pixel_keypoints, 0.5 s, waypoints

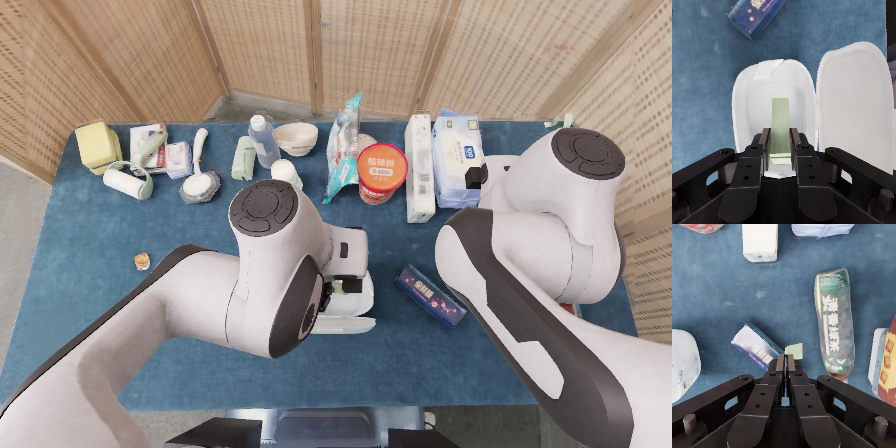R 244 41 661, -1 34 94, 100 1 0, 1. L -15 105 653, 17 37 91, -5 93 -37, 17. Camera 839, 1 -34 -94

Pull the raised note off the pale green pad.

R661503492629535494637536494 L479557501494590508494574498
